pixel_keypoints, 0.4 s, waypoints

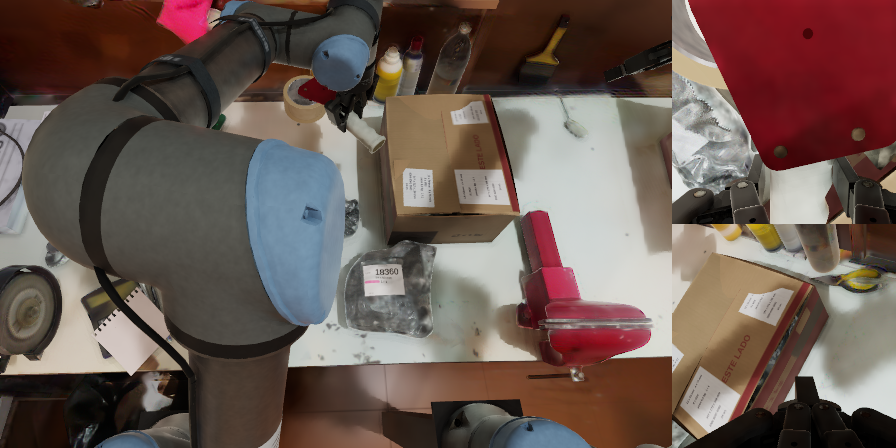R 534 -289 719, -51 11 85, 80 -30 52, 0. L 31 -231 831, -3 43 90, 69 -65 33, 48. Camera 890, 2 -44 -90

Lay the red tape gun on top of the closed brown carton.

R854229500772278498778277502 L605303505595361493584364515
